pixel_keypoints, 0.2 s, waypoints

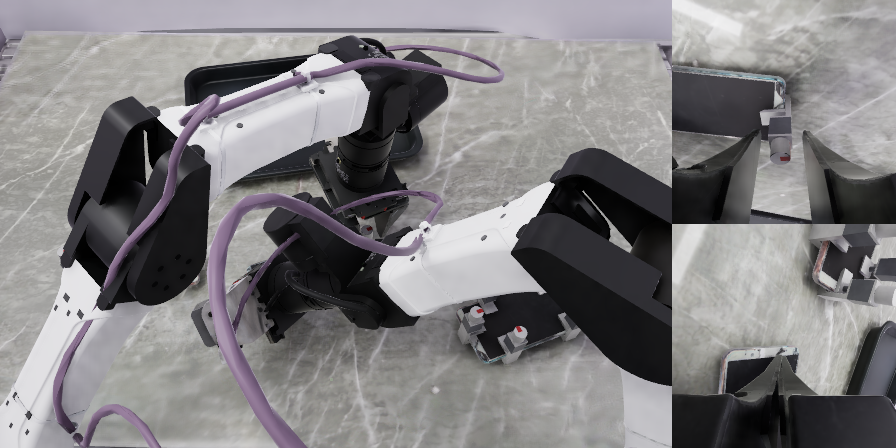R -98 74 778, -72 20 66, -41 -89 -18, 0. L 36 7 787, -6 43 90, 91 -34 22, 35. Camera 711, 0 -57 -82

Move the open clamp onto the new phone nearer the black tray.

R491572505426606503419586503 L542443505547502504511522504
